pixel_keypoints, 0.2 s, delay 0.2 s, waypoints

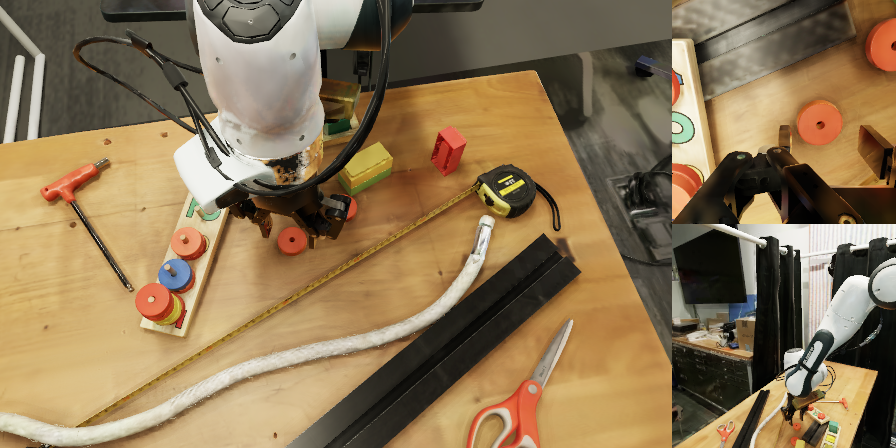R -55 11 631, -1 45 89, 97 22 -10, 50. Camera 601, 0 -46 -89

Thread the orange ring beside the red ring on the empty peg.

R446443527426510523484528522
